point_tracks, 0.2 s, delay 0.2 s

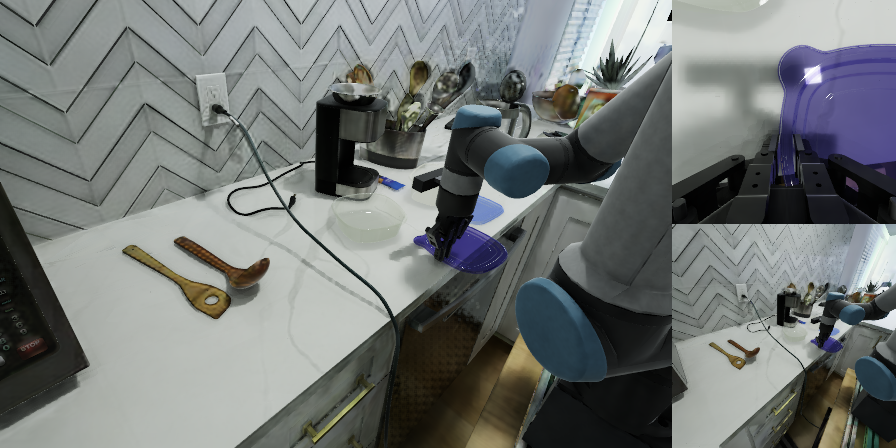R 231 58 774, -5 84 54, 80 -30 53, 12. Camera 477, 5 -84 -54
0: (455.5, 202.6, 0.708)
1: (438.2, 253.4, 0.765)
2: (447.6, 248.4, 0.782)

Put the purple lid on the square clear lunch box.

0: (456.0, 201.2, 0.707)
1: (440.4, 251.5, 0.766)
2: (446.4, 248.4, 0.777)
